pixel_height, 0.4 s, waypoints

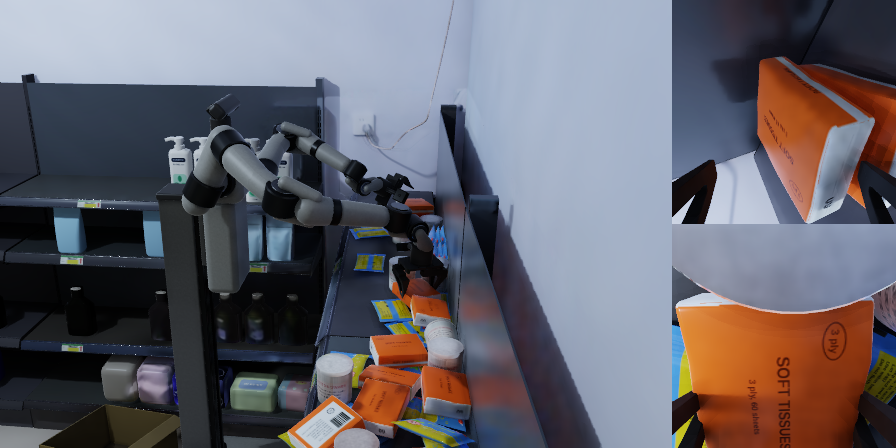R 213 751 1540, -5 100 8, 94 2 34, 82. L 239 700 2170, 75 52 42, -45 86 -25, 89. Camera 788, 0 34 94, 100 0 0

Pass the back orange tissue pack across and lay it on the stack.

R418287051500500499459 L399192117500501499501
